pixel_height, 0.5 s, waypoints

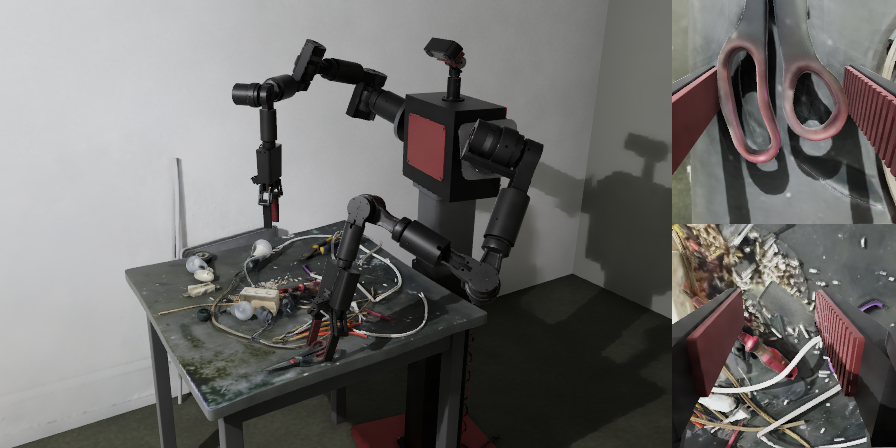R -187 644 1794, 0 100 0, 28 0 96, 44. L -40 827 1379, -27 95 -16, -53 0 85, 70. Camera 850, 0 34 94, 100 0 0

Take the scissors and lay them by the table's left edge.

R271221206500500500502 L319352020500500500490
